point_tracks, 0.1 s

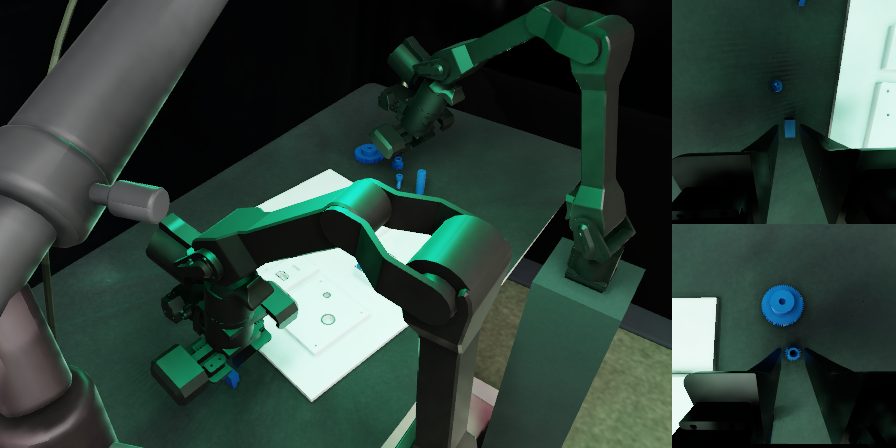R 128 -148 1148, -29 49 82, 74 -42 52, 26. L -140 187 742, -15 68 72, 67 -46 58, 23. Camera 652, 0 -78 -63
0: (423.9, 111.6, 1.050)
1: (391.4, 154.7, 1.136)
2: (406.9, 146.6, 1.160)
10: (230.4, 315.8, 0.655)
11: (241.4, 357.4, 0.754)
12: (215.5, 377.6, 0.729)

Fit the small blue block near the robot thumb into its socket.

0: (423.9, 111.6, 1.049)
1: (391.3, 154.6, 1.136)
2: (406.9, 146.5, 1.160)
10: (231.2, 319.1, 0.661)
11: (242.3, 360.2, 0.760)
12: (216.1, 381.0, 0.734)
